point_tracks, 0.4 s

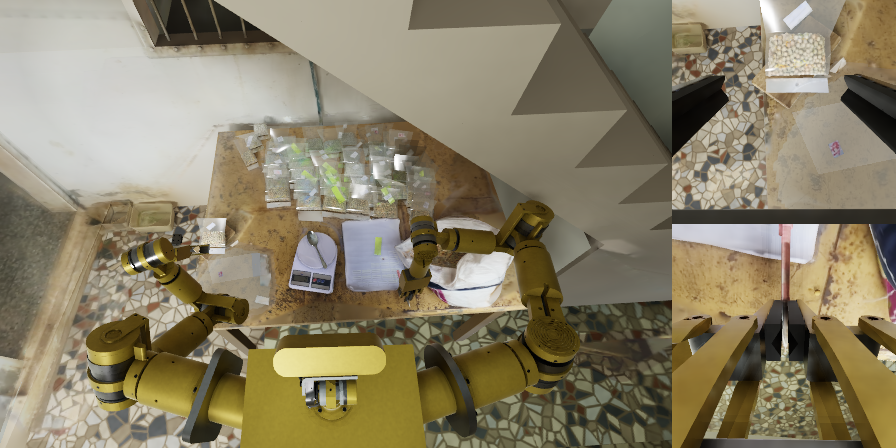R 251 258 1259, 4 50 87, 98 -20 7, 4. L -499 80 1259, 1 -4 100, 100 1 -1, 90. Camera 1268, -1 -49 -87
0: (412.1, 285.3, 1.155)
1: (404.0, 297.9, 1.258)
2: (410.6, 296.4, 1.260)
10: (179.1, 250.6, 1.139)
11: (209.9, 246.8, 1.259)
12: (178.9, 246.5, 1.260)

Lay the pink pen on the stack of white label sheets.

0: (382.4, 271.4, 1.167)
1: (378.8, 282.8, 1.274)
2: (383.8, 280.5, 1.276)
10: (179.0, 250.6, 1.140)
11: (210.0, 246.9, 1.259)
12: (178.7, 246.5, 1.260)
